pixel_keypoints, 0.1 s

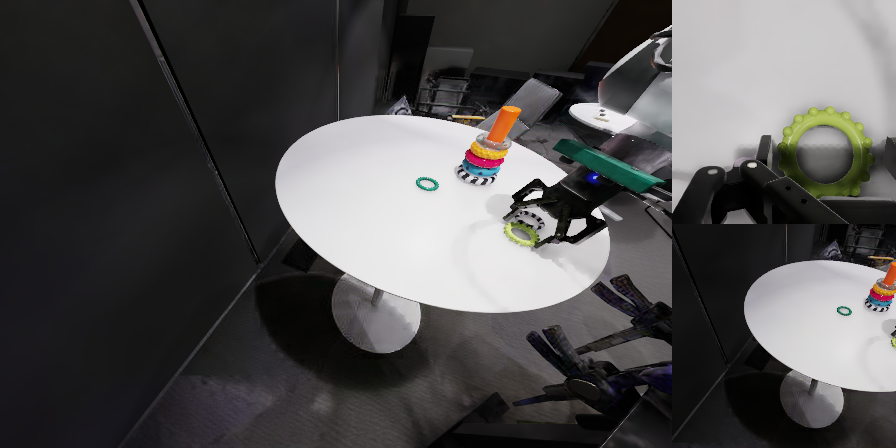R 416 20 478, -50 68 54, -25 -71 66, 82. Camera 364, 1 -69 -73

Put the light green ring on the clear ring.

R741453499702538504666491495
